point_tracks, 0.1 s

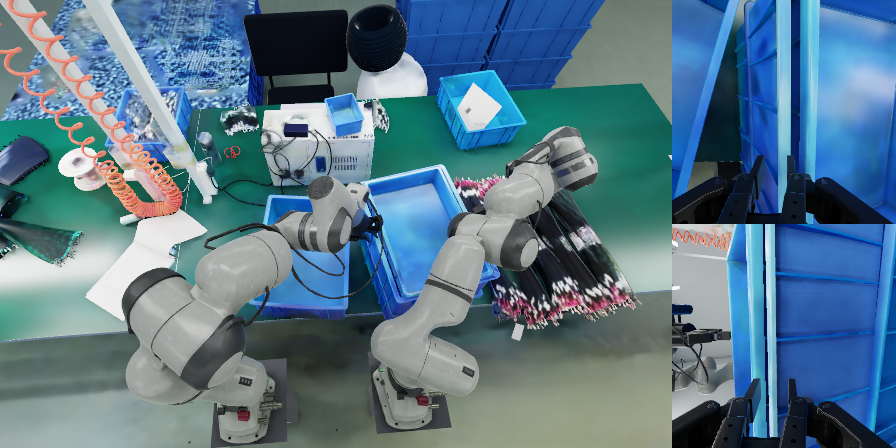R 471 -42 1172, -87 41 26, 42 35 84, 30. L 111 38 1118, 43 34 83, 87 -42 -28, 25. Camera 1347, -1 -49 -87
0: (514.9, 195.7, 1.140)
1: (477.8, 208.5, 1.151)
2: (479.0, 214.2, 1.193)
10: (356.6, 222.9, 1.018)
11: (377.6, 233.1, 1.111)
12: (364.9, 238.9, 1.124)

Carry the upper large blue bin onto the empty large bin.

0: (512.4, 197.3, 1.142)
1: (475.2, 209.9, 1.153)
2: (476.6, 215.6, 1.195)
10: (358.2, 223.7, 1.027)
11: (378.9, 233.6, 1.121)
12: (366.3, 239.4, 1.133)
